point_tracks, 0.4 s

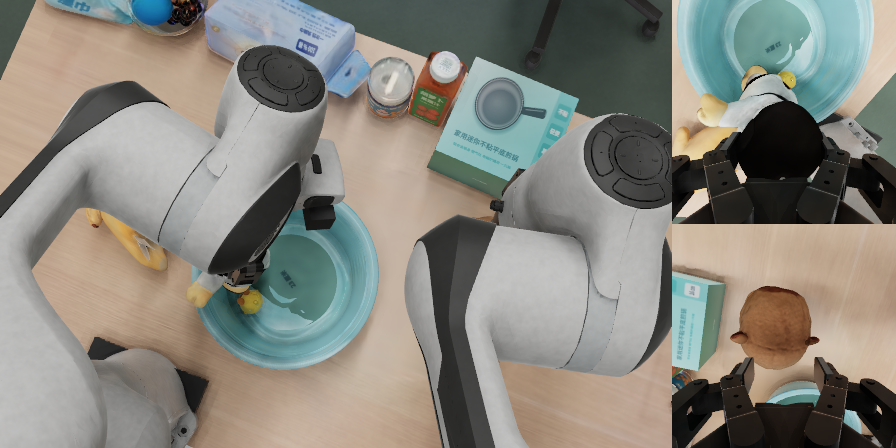R 180 29 776, -5 22 98, -17 96 -22, 55. L -119 23 819, -24 41 88, 18 91 -37, 62. Camera 1008, 0 -19 -98
0: (534.0, 227.4, 0.659)
1: (503.3, 218.1, 0.784)
2: (495.0, 283.6, 0.768)
10: (246.9, 198.0, 0.714)
11: (238.1, 276.5, 0.804)
12: (229.2, 211.5, 0.835)

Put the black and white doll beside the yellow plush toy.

0: (467.9, 241.0, 0.682)
1: (440.7, 229.1, 0.807)
2: (440.7, 293.9, 0.790)
10: (223.7, 159.7, 0.640)
11: (227.7, 231.4, 0.741)
12: (214.7, 197.2, 0.755)
